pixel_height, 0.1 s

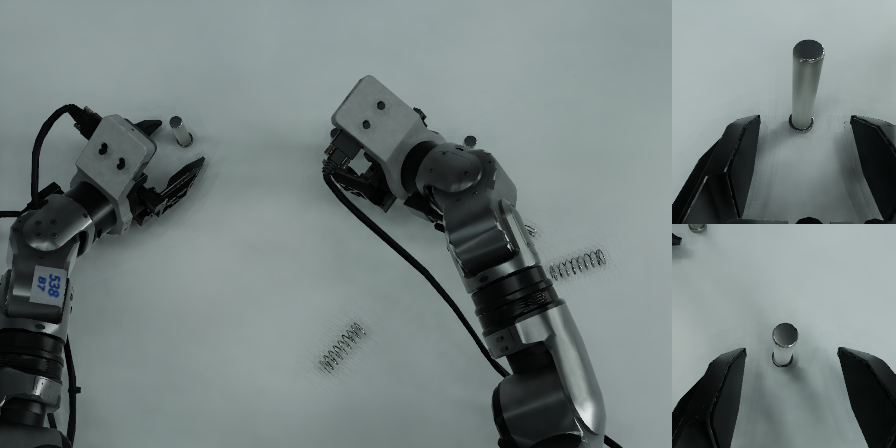R 12 924 267, -59 68 43, 59 0 81, 52. L -152 950 269, 57 50 66, 76 -1 -65, 51. Camera 969, 0 98 20, 100 0 0

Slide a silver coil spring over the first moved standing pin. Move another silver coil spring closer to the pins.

R358145060499499501501 L165152035500500499501
